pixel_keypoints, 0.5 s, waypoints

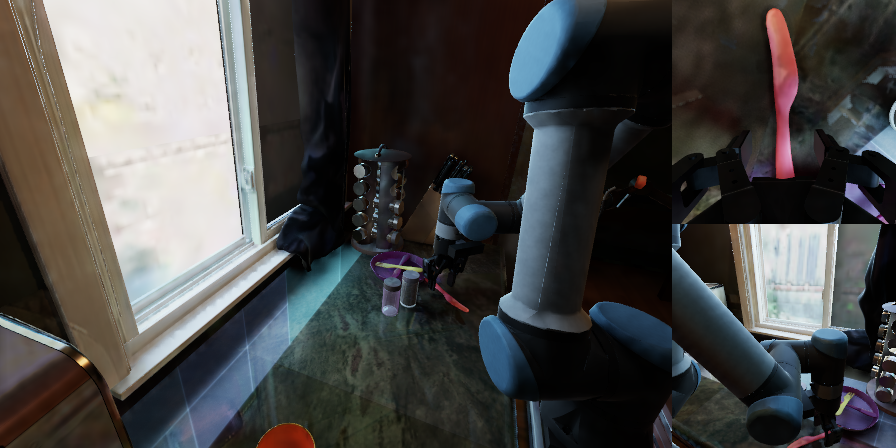R 302 170 933, -2 91 40, -94 13 -33, 55. Camera 551, 1 -92 -40

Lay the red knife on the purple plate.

R611535500609588493600592507
